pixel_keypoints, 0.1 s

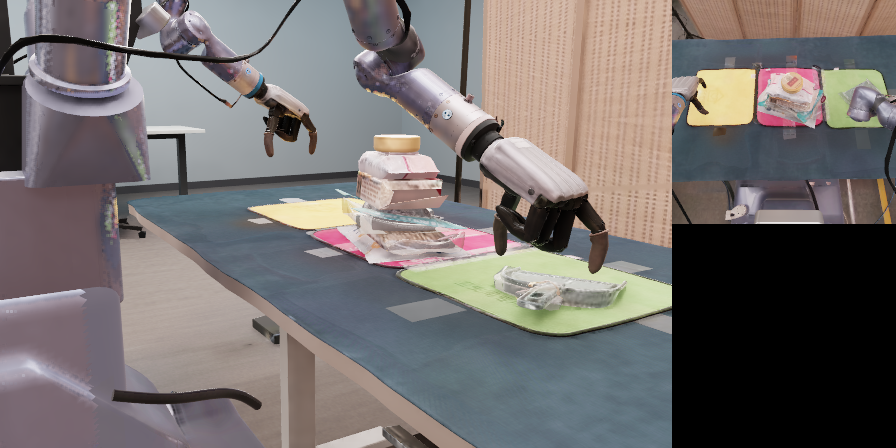R 239 36 697, 38 72 57, 73 14 -66, 97, tips -44 66 134, -52 153 134, -60 81 103, -62 71 73, -74 69 56. L -95 -154 1276, 23 97 -5, 72 -14 68, 97, tips 4 60 143, 14 147 150, 30 78 108, 41 74 87, 54 72 71. Camera 246, 0 -98 -20

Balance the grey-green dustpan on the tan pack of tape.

R686434501659540503761568498i500499500m500500500 L442308501477388502432393499t500500500i500500500r500500500
